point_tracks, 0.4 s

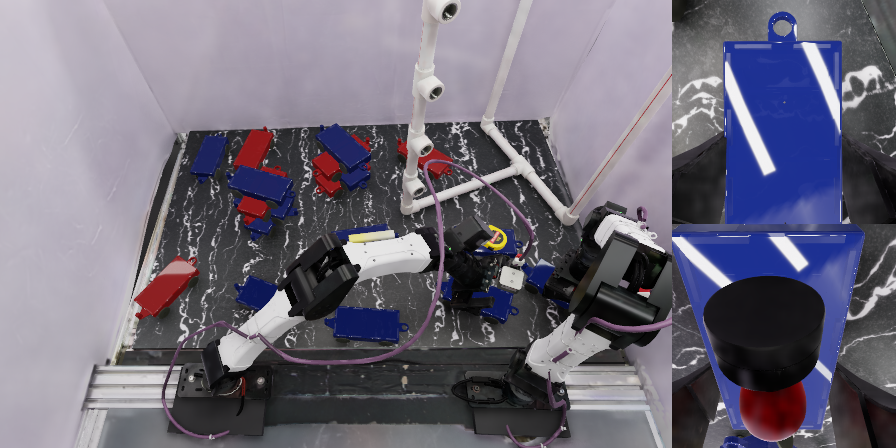R 512 140 951, 18 63 76, -66 65 -38, 71. L 335 170 941, 73 59 35, -41 78 -46, 71. Camera 939, -5 -53 -84
0: (570.6, 255.2, 0.859)
1: (565.9, 271.1, 0.968)
2: (548.2, 298.7, 0.933)
10: (449.0, 269.1, 0.899)
11: (477.1, 315.5, 0.920)
12: (486.9, 281.2, 0.962)

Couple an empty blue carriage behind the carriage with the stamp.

0: (580.7, 243.4, 0.816)
1: (572.5, 261.7, 0.924)
2: (559.0, 287.7, 0.893)
10: (448.9, 269.1, 0.899)
11: (477.9, 312.9, 0.923)
12: (486.2, 283.6, 0.959)
